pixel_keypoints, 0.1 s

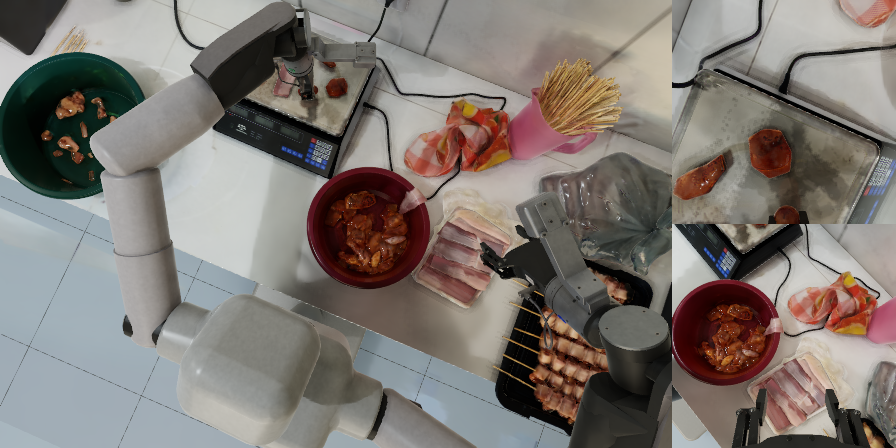R 270 28 672, -17 -39 90, 91 -43 -1, 55. L -58 -314 978, 9 5 99, 3 100 -5, 21. Camera 1078, 0 -12 -99

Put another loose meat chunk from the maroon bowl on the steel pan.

R715583500646542500690510500 L466268506476311506475291505
